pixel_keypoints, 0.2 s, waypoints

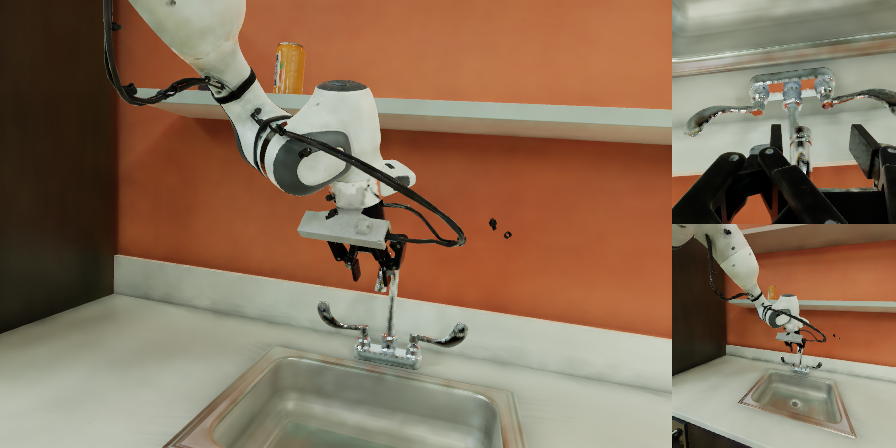R 63 94 790, 16 83 54, -90 -10 42, 50. Camera 402, 7 -99 -15

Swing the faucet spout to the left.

R535514543561597541528589537
